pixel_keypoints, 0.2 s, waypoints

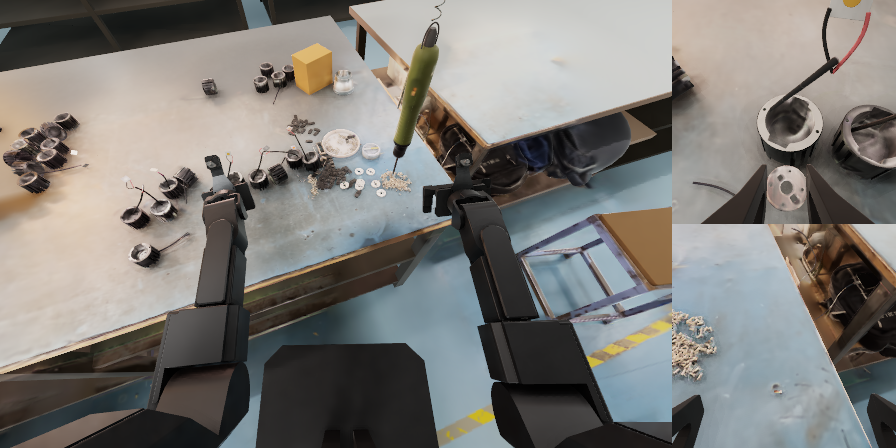R 278 -91 634, 5 -47 88, 99 -11 -11, 99. L -268 -89 656, -26 -42 87, 95 -27 15, 23. Base. Camera 572, -1 -50 -87

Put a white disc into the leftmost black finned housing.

L390454492402429492388434494 B500500500
